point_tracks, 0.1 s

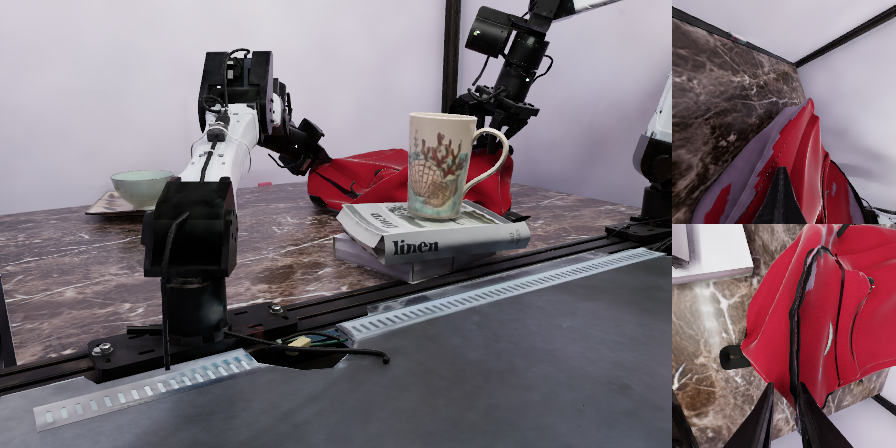R 270 -141 1061, -28 87 42, -47 -50 73, 26. L -19 -139 1260, 63 18 76, 55 -79 -27, 0. Camera 269, -1 -97 -25
0: (515.2, 79.2, 1.011)
1: (496.4, 149.7, 1.045)
2: (479.7, 139.3, 1.078)
10: (288.0, 141.6, 1.170)
11: (329.8, 154.0, 1.258)
12: (324.6, 161.8, 1.263)

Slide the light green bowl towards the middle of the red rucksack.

0: (511.1, 68.4, 1.010)
1: (486.5, 137.6, 1.049)
2: (470.3, 125.5, 1.079)
10: (286.4, 144.1, 1.170)
11: (327.6, 157.4, 1.259)
12: (322.4, 165.2, 1.263)
